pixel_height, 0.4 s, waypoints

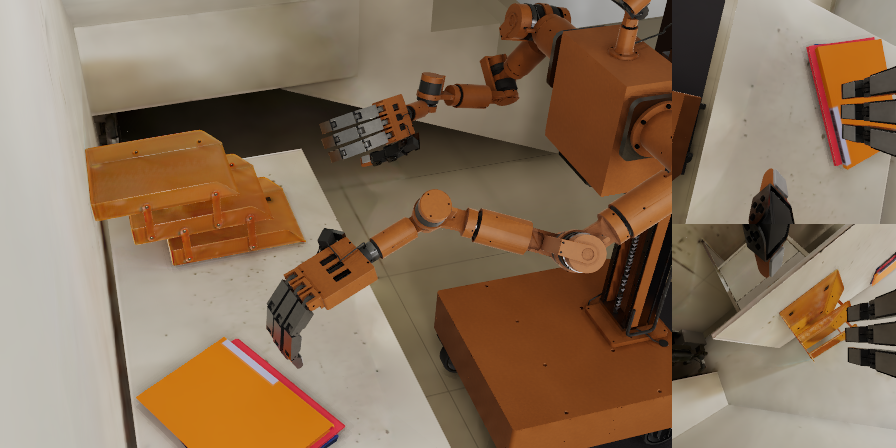R 54 1254 1975, -69 67 27, 71 70 9, 114, tips -129 -30 147, -227 -162 111, -203 -195 108, -176 -221 96. L -29 1243 1333, 24 92 30, -19 35 -92, 115, tips -132 41 142, -208 171 112, -183 202 110, -152 224 100. Base. Head 0 42. Camera 1374, 0 61 80, 100 0 0

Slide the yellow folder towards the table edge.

R355152120t500500500i500500500m500500500r500500500 L323307131500500500499t500500500i500500500m500500500r500500500 B520497502 E500499
